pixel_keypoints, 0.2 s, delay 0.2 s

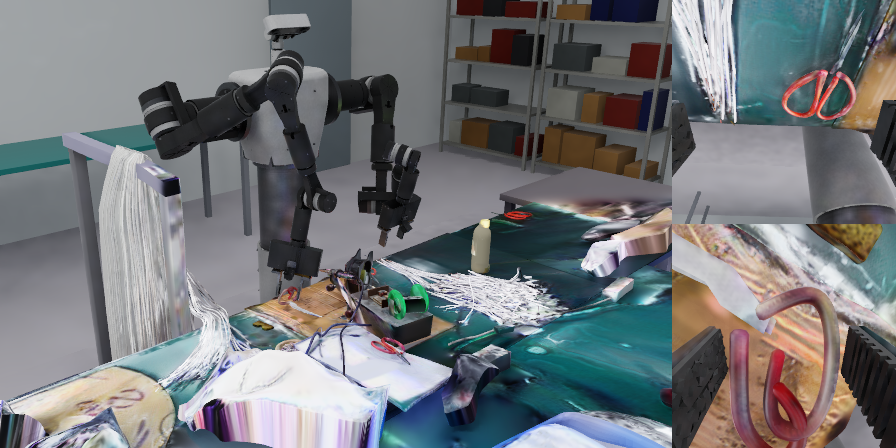R -135 195 1868, -18 97 16, -97 -20 12, 54. L 176 45 2084, -20 83 52, -70 25 -67, 80. Camera 894, 0 -94 -34

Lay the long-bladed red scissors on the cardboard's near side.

R454556518453617521442613519 L564473500
